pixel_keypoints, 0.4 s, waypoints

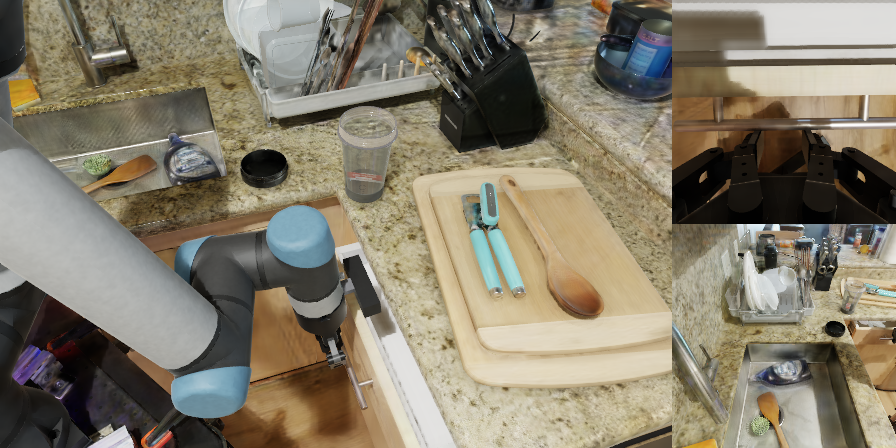R -7 202 771, 13 67 73, 30 68 -67, 36. Camera 782, 0 -70 -72

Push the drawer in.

R496621507501660504511699509
